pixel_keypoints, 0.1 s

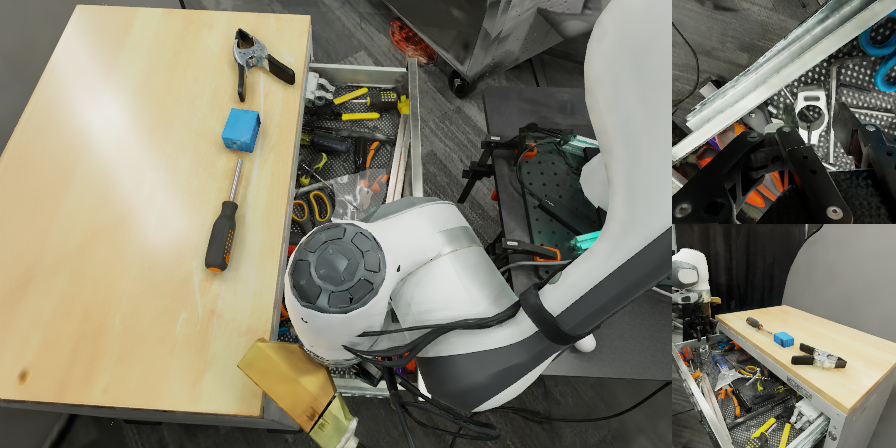R 5 185 611, 2 45 90, -77 -56 30, 29. Camera 559, 1 -45 -89

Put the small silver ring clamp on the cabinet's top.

R499673519513717515484681515
